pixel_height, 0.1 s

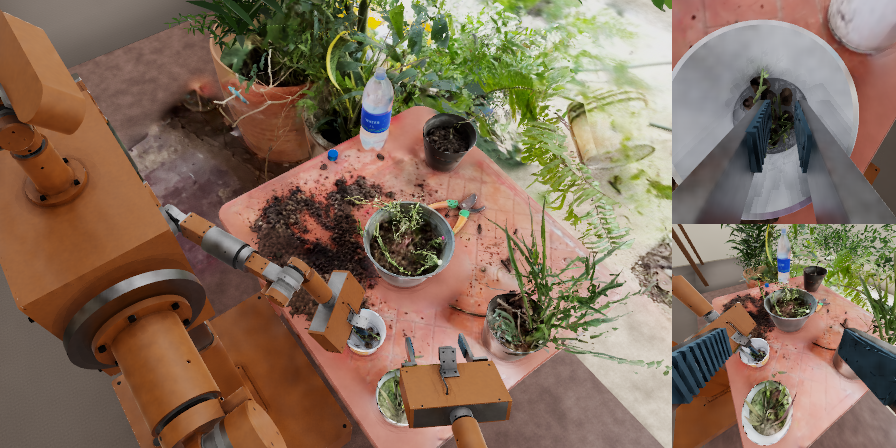R 182 892 297, -7 50 86, 100 0 8, 88. L 59 1146 403, 45 87 -18, -34 -2 -94, 18. Camera 1189, 0 85 53, 100 0 0

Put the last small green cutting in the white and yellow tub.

R435345296 L360335045500500500501
